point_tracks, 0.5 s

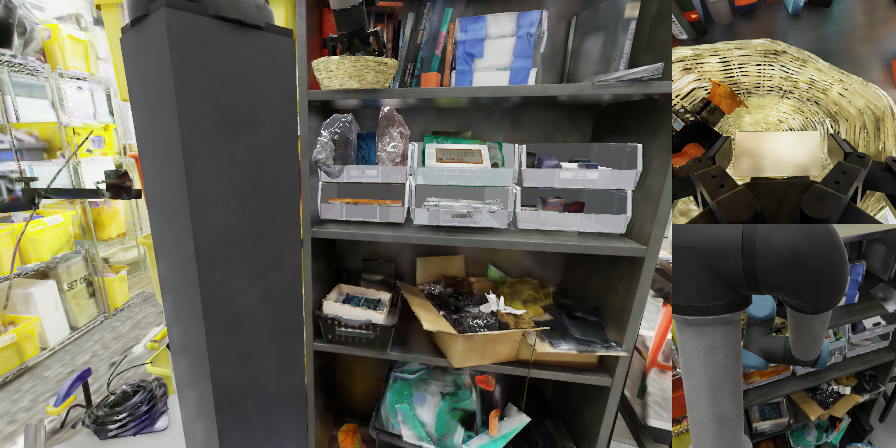R 64 -386 836, 25 70 67, 87 14 -47, 85. Camera -101, 0 -96 -28
0: (350.7, 21.4, 0.756)
1: (342.8, 75.2, 0.860)
2: (379.9, 72.1, 0.811)

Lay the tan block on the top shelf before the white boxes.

0: (350.5, 16.6, 0.752)
1: (351.9, 70.3, 0.844)
2: (369.6, 68.7, 0.821)
